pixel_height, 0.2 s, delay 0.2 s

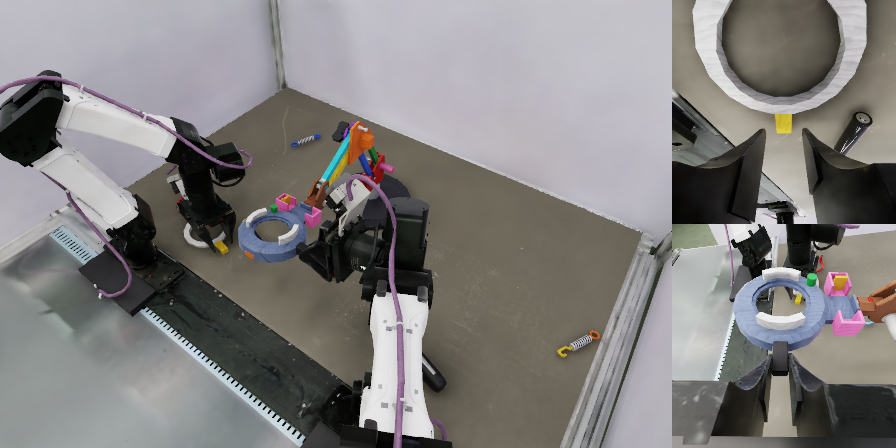R -48 566 471, -82 19 54, 57 14 81, 16. L -264 748 651, -3 100 2, 77 1 64, 38. Camera 776, 0 73 68, 100 1 0

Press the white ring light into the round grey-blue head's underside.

R309251209500500500484 L221244015501500499501
